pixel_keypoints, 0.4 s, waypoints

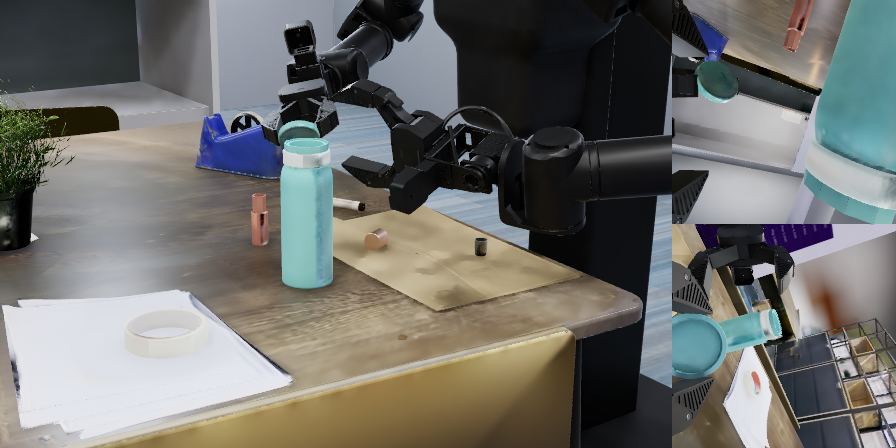R -58 -142 1470, -4 44 -90, -98 17 13, 62. L -1 -140 1377, -79 -23 57, -15 -83 -54, 102. Camera 462, 0 -95 -30

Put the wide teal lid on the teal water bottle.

R476334481484337475458347470 L567379500493302501505408499
